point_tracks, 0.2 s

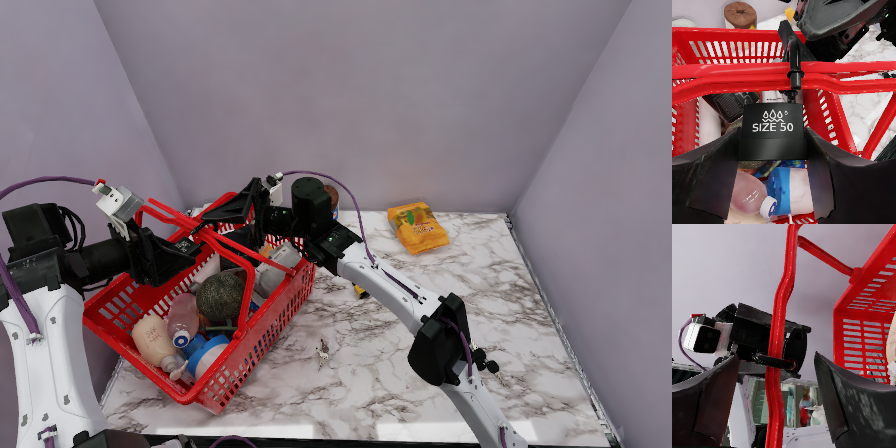R -229 5 632, -99 -13 1, -7 62 78, 74. L -287 50 610, 65 -31 69, 75 36 -55, 57. Camera 826, 1 -70 -72
0: (278.2, 235.1, 0.631)
1: (210.4, 210.7, 0.596)
2: (220.8, 241.3, 0.669)
10: (105.7, 278.9, 0.527)
11: (190.4, 260.2, 0.589)
12: (169.7, 243.3, 0.631)

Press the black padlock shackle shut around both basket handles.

0: (271.8, 235.4, 0.625)
1: (203.8, 210.4, 0.598)
2: (215.8, 243.3, 0.667)
10: (105.7, 278.9, 0.527)
11: (188.0, 258.2, 0.594)
12: (171.8, 245.0, 0.627)
